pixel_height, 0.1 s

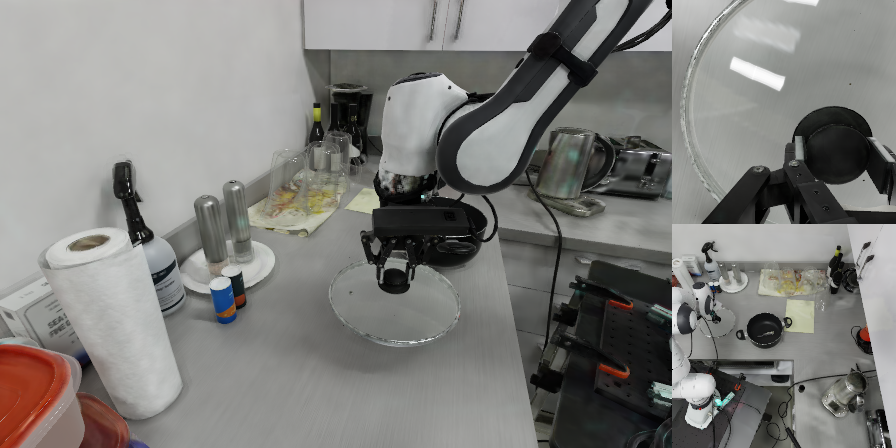R 113 374 488, 0 100 -1, -100 0 2, 46. Camera 491, 0 47 88, 100 -1 0

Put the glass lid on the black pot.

R406246180500500501460
